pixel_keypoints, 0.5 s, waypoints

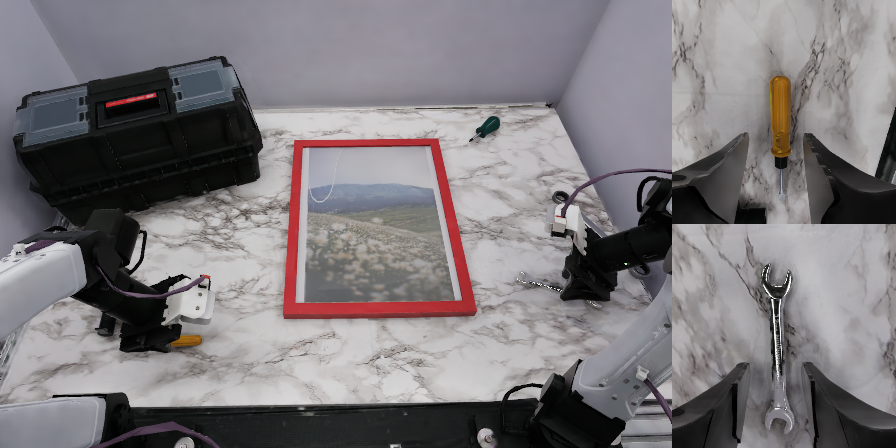R 406 102 763, -54 34 77, 37 -73 57, 40. L -268 175 701, 46 51 72, 4 80 -59, 44. Camera 707, -1 -60 -80

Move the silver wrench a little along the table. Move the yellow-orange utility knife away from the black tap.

R795565517724608519726572514 L281632525338697524345646519
